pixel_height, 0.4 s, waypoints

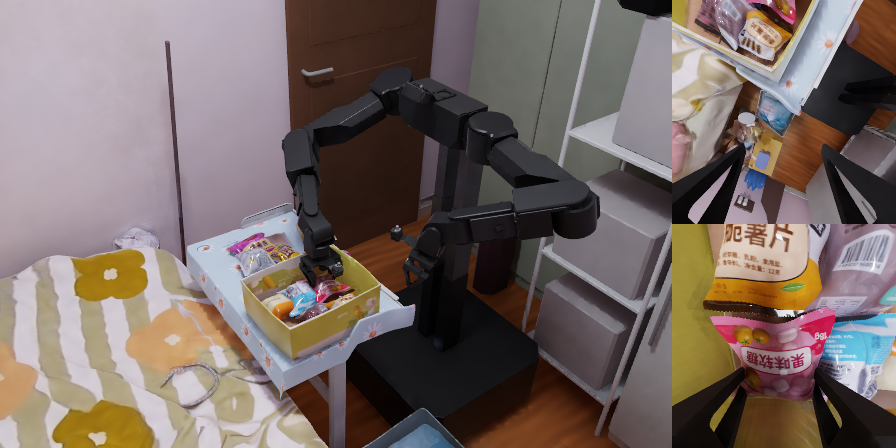R -40 1182 1421, 5 99 -10, -84 -1 -54, 63. L 214 1044 1292, -23 97 12, 47 0 88, 86. Camera 1241, 0 56 83, 100 0 0

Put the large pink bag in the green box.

R323284055501500500498 L417274197500500500502
